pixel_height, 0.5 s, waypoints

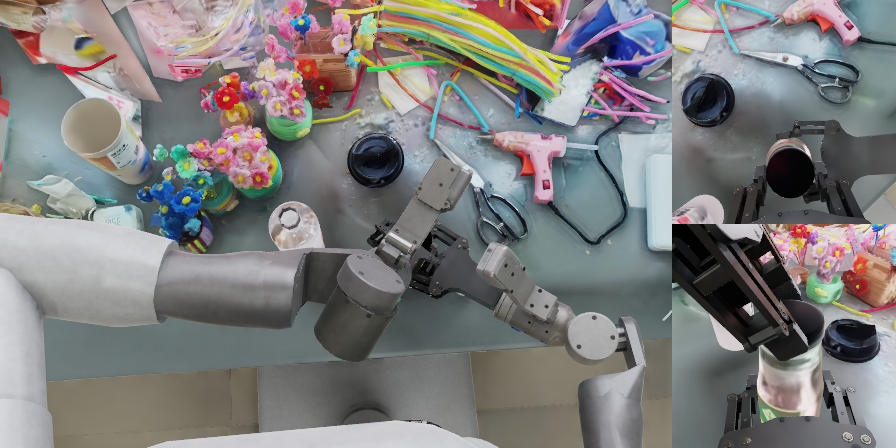R 58 846 157, -83 23 51, 53 0 85, 57. L 55 769 154, 28 86 41, 83 0 -56, 44. Camera 912, -6 97 22, 100 6 0

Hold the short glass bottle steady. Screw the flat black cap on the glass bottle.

R413249066500500500458 L413242131500501501456
